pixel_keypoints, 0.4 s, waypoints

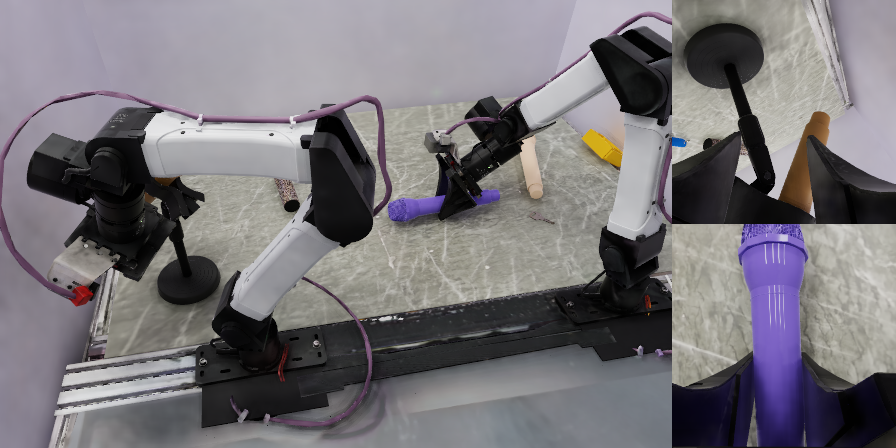R 213 -34 1059, -78 57 28, -16 -60 78, 33. L -299 17 773, -30 47 83, -89 -45 -7, 55. Camera 687, -1 -76 -65

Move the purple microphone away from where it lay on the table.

R650429503601482508597473483 L304456501282501502331535501
